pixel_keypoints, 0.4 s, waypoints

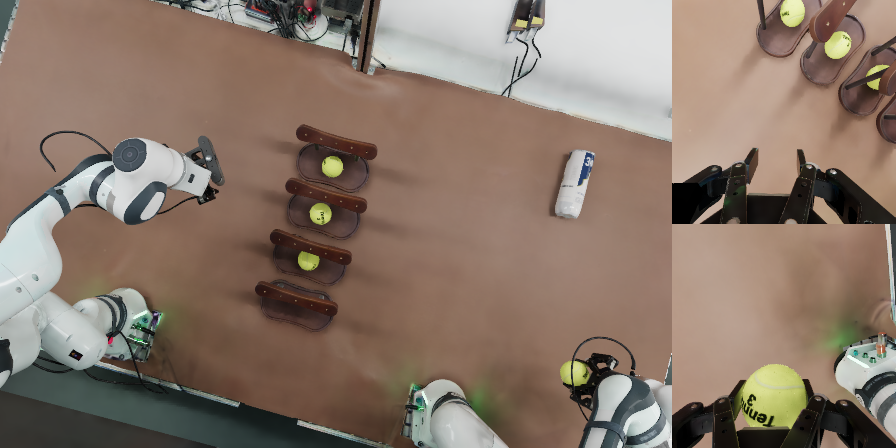R 624 394 1149, -22 7 97, -54 82 -18, 64. L -341 -110 1189, 17 6 98, 36 93 -12, 46. Camera 1436, 1 -6 -100

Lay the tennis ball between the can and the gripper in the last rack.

R743695420708662424709689436 L354429500380454500373425500
